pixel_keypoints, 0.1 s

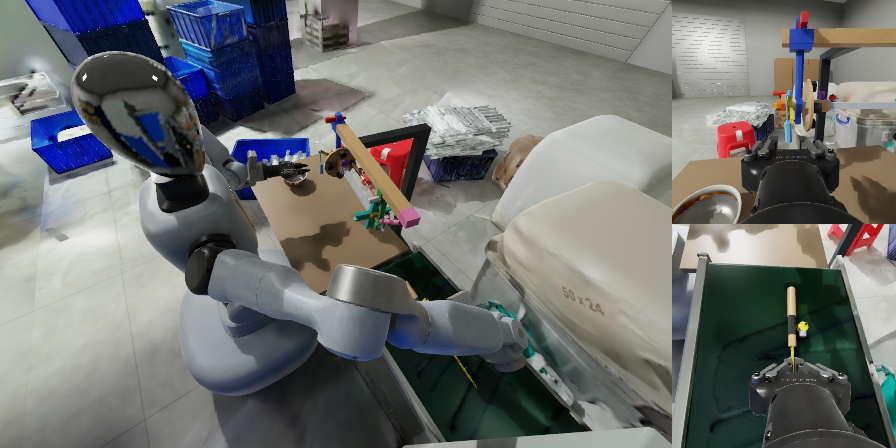R 300 304 817, -8 27 96, 91 -38 19, 5. L -128 -243 1151, 92 -16 36, 36 70 -61, 33. Camera 1304, 0 -65 -76

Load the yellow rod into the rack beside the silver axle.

R616647486594643489598640487 L444420500473423496469411503
